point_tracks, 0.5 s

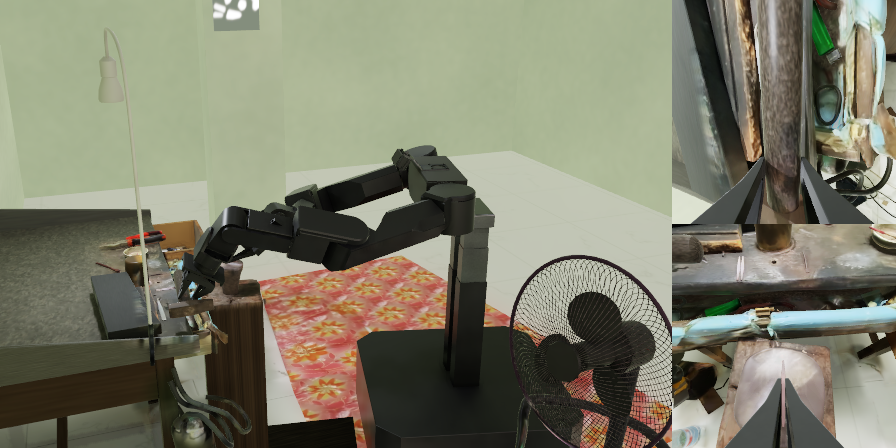R -286 92 1952, -74 68 2, -28 -33 90, 2. L -349 169 1686, -53 78 35, 83 39 39, 27. Base. Camera 798, 0 -94 -34
0: (262.8, 228.1, 1.949)
1: (231.0, 259.7, 1.942)
2: (229.7, 256.6, 1.962)
10: (210.8, 257.2, 1.644)
11: (196.0, 299.7, 1.695)
12: (177.5, 292.6, 1.676)
base: (0.000, 0.000, 0.000)

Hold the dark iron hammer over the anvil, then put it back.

0: (262.8, 228.1, 1.949)
1: (230.9, 259.6, 1.942)
2: (229.8, 256.8, 1.961)
10: (221.3, 239.4, 1.685)
11: (201.1, 278.7, 1.732)
12: (193.7, 276.5, 1.722)
